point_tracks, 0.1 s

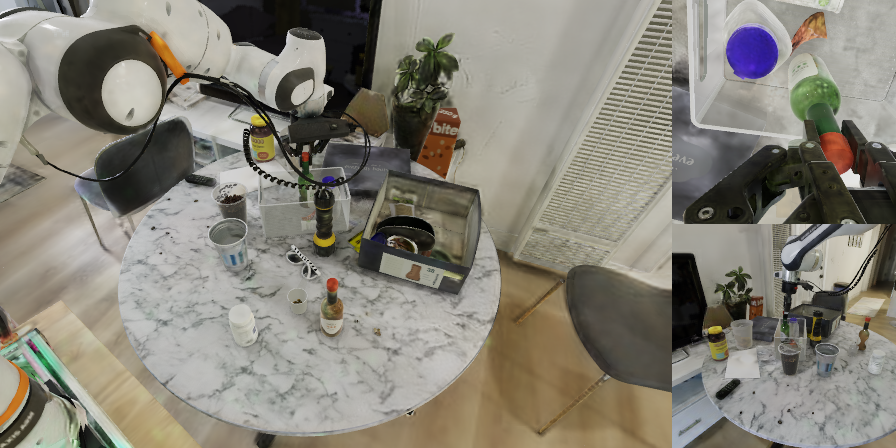R -86 -176 1002, -7 62 78, -96 17 -22, 24. Camera 762, 2 -72 -70
0: (305.2, 124.9, 0.908)
1: (312.9, 159.9, 1.006)
2: (297.6, 162.0, 0.997)

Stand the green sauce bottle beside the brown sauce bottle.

0: (298.5, 100.6, 0.850)
1: (302.6, 141.3, 0.944)
2: (295.0, 142.2, 0.940)
